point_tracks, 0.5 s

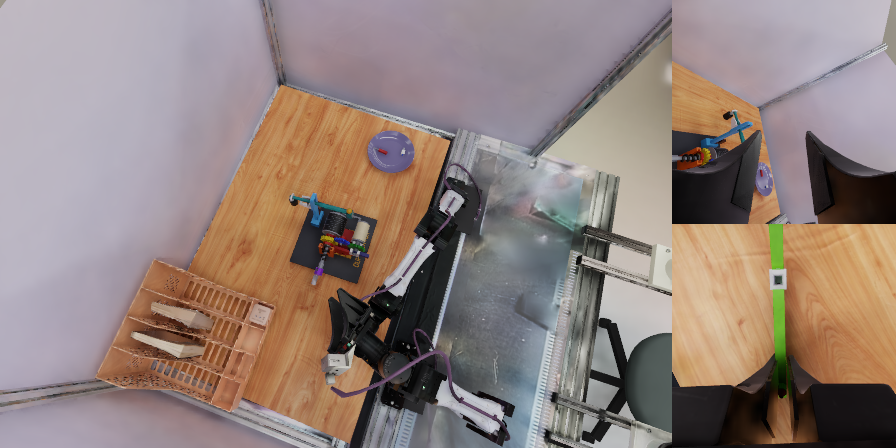R 36 379 1270, -54 69 47, -70 -69 21, 9. L 0 170 888, -76 -65 9, 39 -55 -74, 41. Camera 1349, 0 -30 -95
0: (369.1, 321.0, 1.214)
1: (350.4, 346.0, 1.267)
2: (344.1, 339.3, 1.273)
10: (377.2, 336.3, 0.878)
11: (341.5, 294.5, 0.865)
12: (330.8, 305.8, 0.911)

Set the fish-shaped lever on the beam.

0: (370.6, 319.3, 1.177)
1: (350.2, 343.9, 1.232)
2: (345.7, 339.0, 1.236)
10: (377.2, 336.3, 0.878)
11: (341.4, 294.5, 0.866)
12: (330.8, 305.8, 0.911)
